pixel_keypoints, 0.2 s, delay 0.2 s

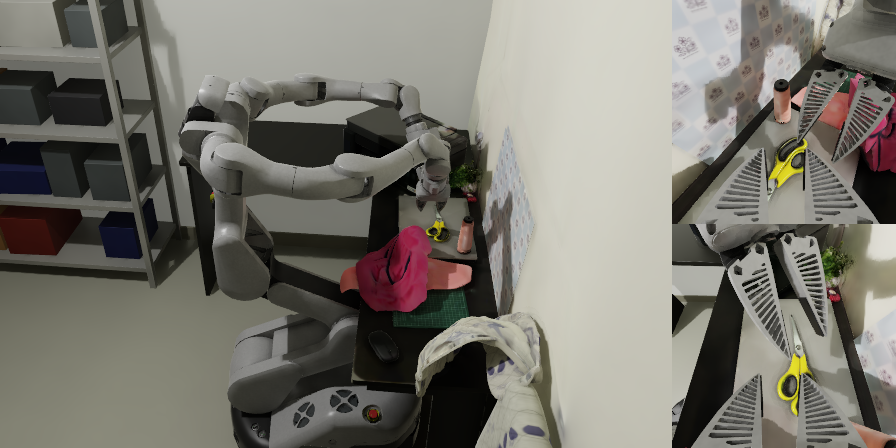R 306 -53 2036, 7 39 92, 99 4 -9, 48. L 339 -103 2068, 31 95 -8, -89 26 -37, 49. Base. Camera 1236, 0 -83 -56

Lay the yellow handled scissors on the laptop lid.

R596450500582474500606475500 L590403500592457499611449500 B500500500
